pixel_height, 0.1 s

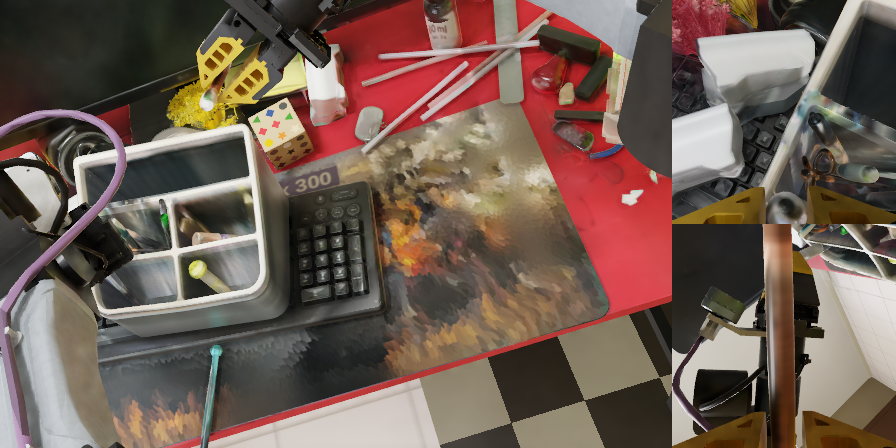R -224 453 416, -82 41 -40, 56 74 -37, 10. L -417 569 343, -38 71 59, 85 2 52, 13. Camera 735, -22 84 49, 97 26 0

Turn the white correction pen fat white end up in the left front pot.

R219083282500500500490 L088256152498500496487
